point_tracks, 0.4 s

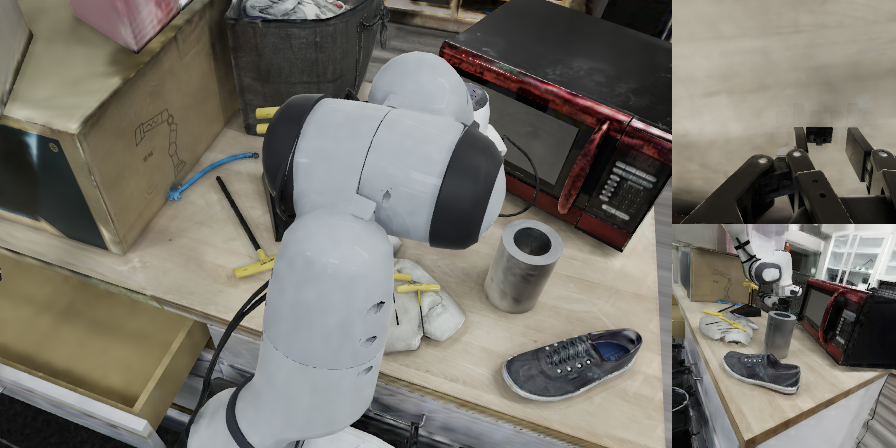R 236 -40 1115, 11 47 87, -90 -33 29, 35. Camera 854, -1 -66 -76
0: (452.9, 173.6, 1.010)
1: (460.8, 209.4, 1.107)
2: (435.8, 201.1, 1.123)

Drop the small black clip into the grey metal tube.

0: (453.3, 176.5, 1.035)
1: (461.2, 210.7, 1.132)
2: (436.8, 202.5, 1.149)
